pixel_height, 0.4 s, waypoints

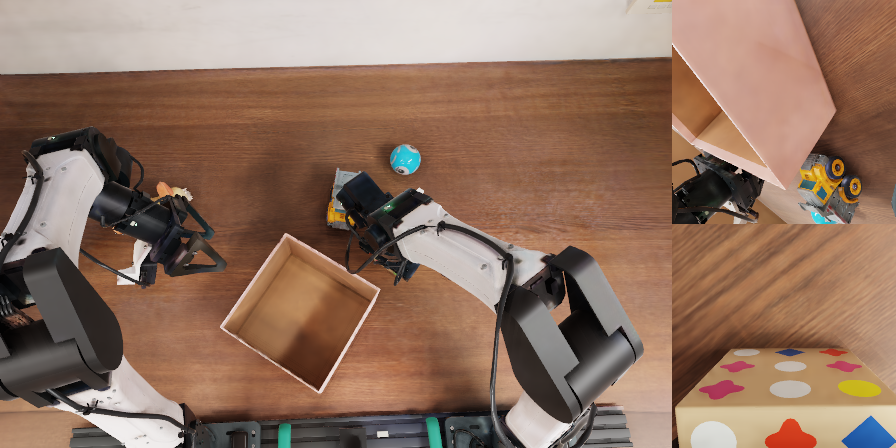R 108 757 242, 16 97 18, 80 -2 -60, 55. L -193 652 216, 69 71 -16, -41 56 72, 93. Camera 788, 0 93 37, 100 0 0

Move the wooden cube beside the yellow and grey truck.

R398252033501500498459 L212248136
